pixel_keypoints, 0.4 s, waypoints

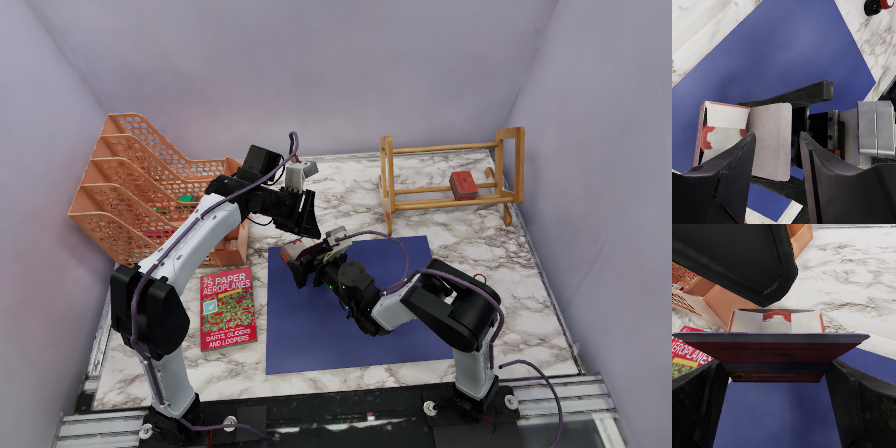R -72 79 948, -62 -61 50, 77 -34 54, 82. L -57 14 884, 70 19 69, 66 18 -73, 39. Camera 934, -2 -56 -83

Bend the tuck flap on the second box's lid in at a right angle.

R501598500456559504485537497 L433495504484515500467506506
